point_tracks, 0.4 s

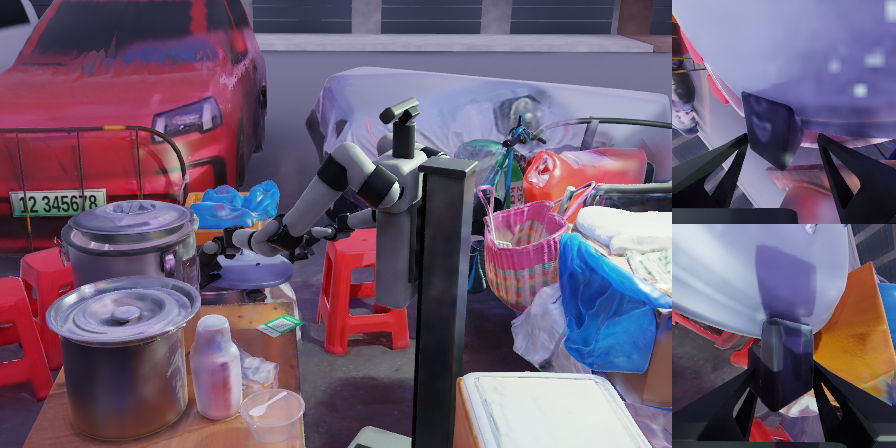R -181 110 2619, -82 54 20, -49 -83 28, 56. L -443 165 2312, -48 66 58, 59 73 -35, 84. Base. Camera 999, 0 -94 -34
0: (312.4, 236.6, 2.596)
1: (290.2, 263.7, 2.609)
2: (280.3, 245.9, 2.630)
10: (210.1, 251.8, 2.243)
11: (204.3, 288.7, 2.294)
12: (187.1, 263.8, 2.330)
base: (0.000, 0.000, 0.000)

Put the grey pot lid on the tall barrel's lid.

0: (312.9, 237.4, 2.597)
1: (288.1, 259.6, 2.617)
2: (283.6, 251.4, 2.627)
10: (209.2, 253.9, 2.251)
11: (203.4, 290.3, 2.303)
12: (186.7, 266.1, 2.339)
